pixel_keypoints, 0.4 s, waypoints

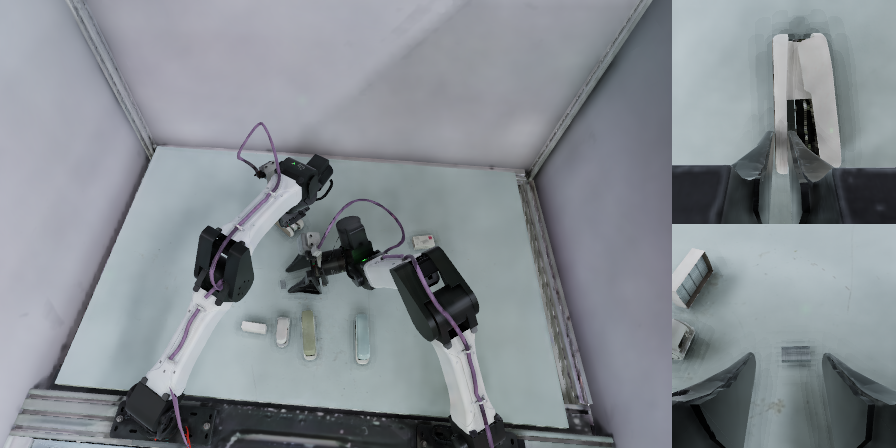R -110 133 981, -97 24 7, -17 -84 52, 50. L -138 -8 1067, -47 16 87, 71 -52 47, 9. Camera 938, 2 -54 -84

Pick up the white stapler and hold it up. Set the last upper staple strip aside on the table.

R503565500457604498453561502 L466475483451484484446490489
